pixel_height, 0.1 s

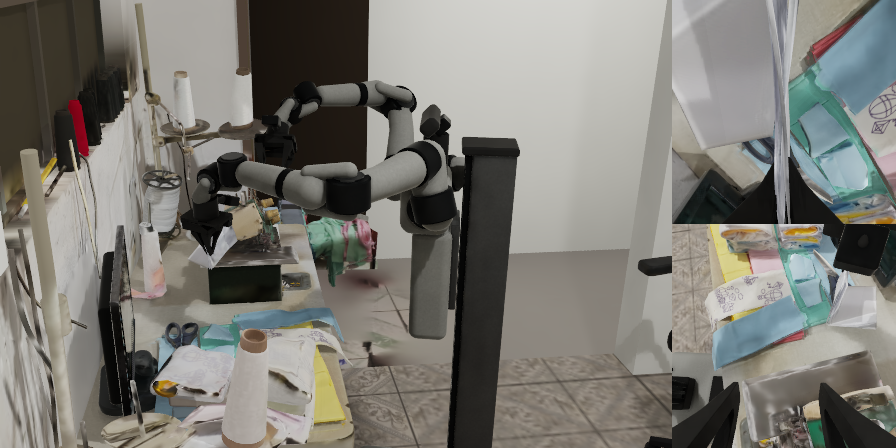R -160 497 1749, -8 67 -74, -99 0 11, 48. L -290 628 1545, 1 99 13, 90 5 -43, 2. Base. Camera 834, 0 34 94, 100 0 0

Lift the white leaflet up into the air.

R272171337500500500502 L230238227515486493498 B500500500
